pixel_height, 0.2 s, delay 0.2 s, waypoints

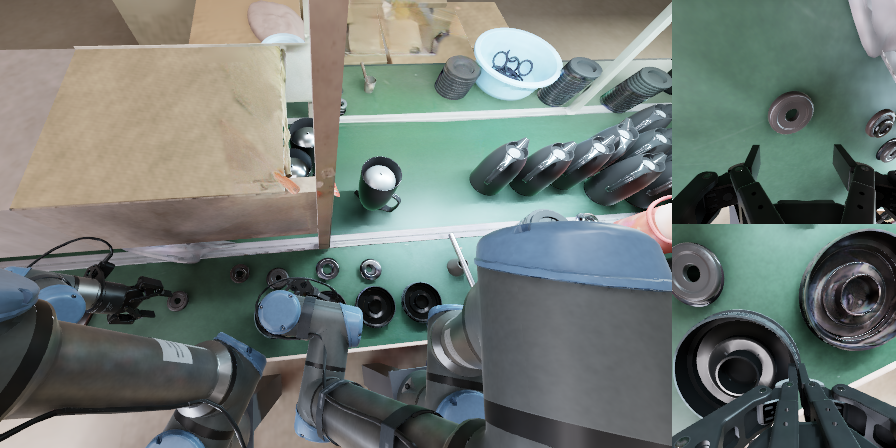R -78 828 53, 0 100 0, 91 0 -41, 3. L -456 828 104, 48 88 1, 64 -35 69, 71. Camera 896, 5 91 40, 100 -5 0

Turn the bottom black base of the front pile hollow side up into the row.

R293323068500500500497 L169302043487474537501
